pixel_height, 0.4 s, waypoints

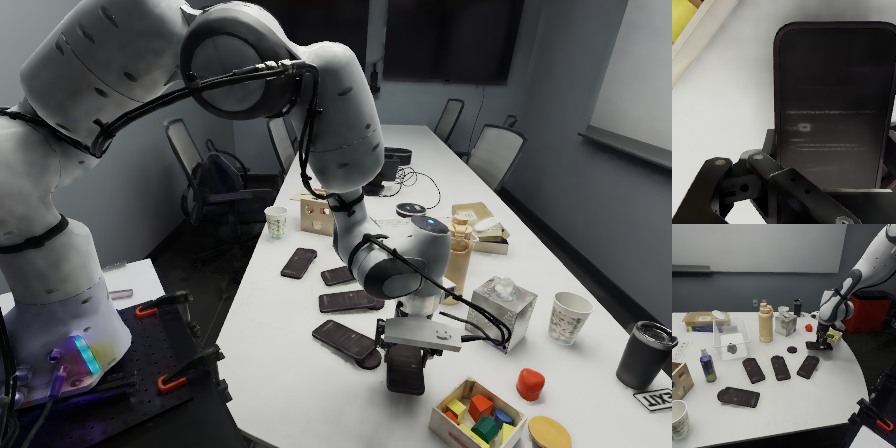R 168 603 583, -1 100 5, -99 -2 14, 77. Camera 653, 1 43 90, 100 -3 0

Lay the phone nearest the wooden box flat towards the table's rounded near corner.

R378379061496563500460
